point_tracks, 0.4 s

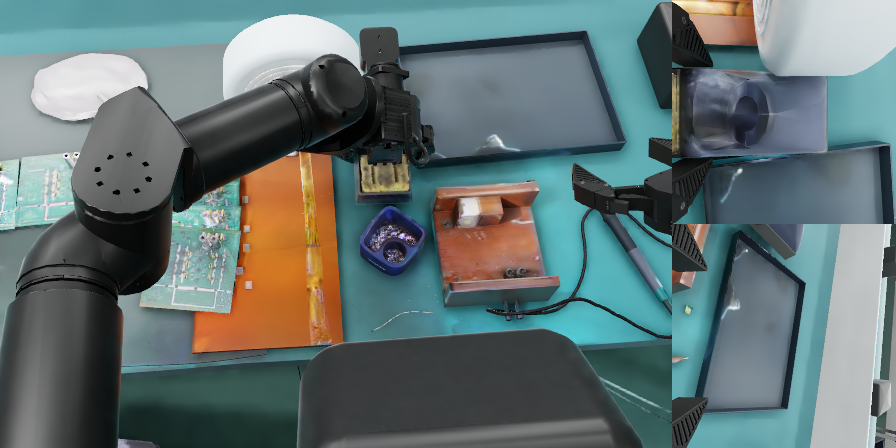R 357 -91 901, -28 -42 86, 94 -32 15, 108. L 69 -104 1018, 0 18 98, 100 -3 1, 84. Camera 911, 0 -44 -90
0: (668.5, 189.9, 0.798)
1: (562.3, 170.2, 0.892)
2: (646.7, 141.3, 0.911)
10: (388.0, 129.2, 0.900)
11: (416.5, 153.5, 1.018)
12: (347.1, 155.2, 1.017)

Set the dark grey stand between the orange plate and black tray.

10: (383.6, 135.0, 0.910)
11: (403.4, 158.5, 1.029)
12: (350.6, 160.3, 1.028)
